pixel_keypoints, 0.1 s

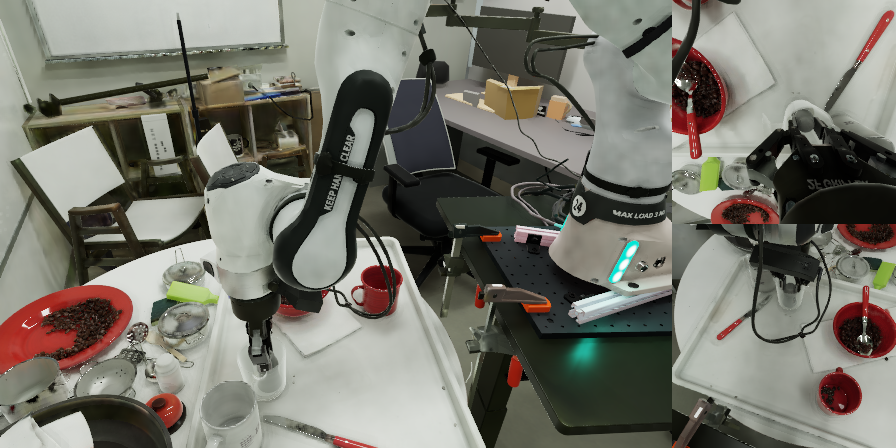R -121 227 687, 3 86 51, 9 51 -86, 31. Camera 626, 0 -86 -51

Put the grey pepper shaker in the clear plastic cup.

R419624506429681513426726495
